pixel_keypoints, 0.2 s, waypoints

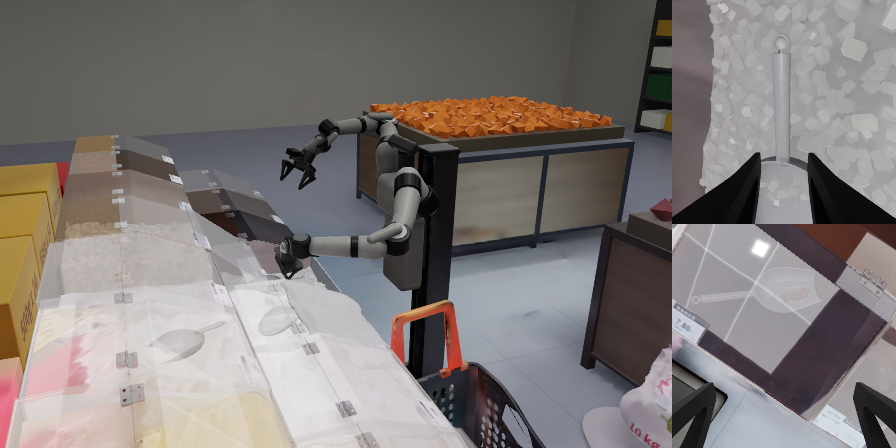R -169 -158 2247, -50 86 -11, -78 -40 48, 90. L -164 165 1969, -13 66 74, 41 71 -57, 30. Base. Camera 778, 0 -94 -34

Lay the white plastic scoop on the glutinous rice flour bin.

R472398500466445501446431499 L454546507455588506449568508 B500500500
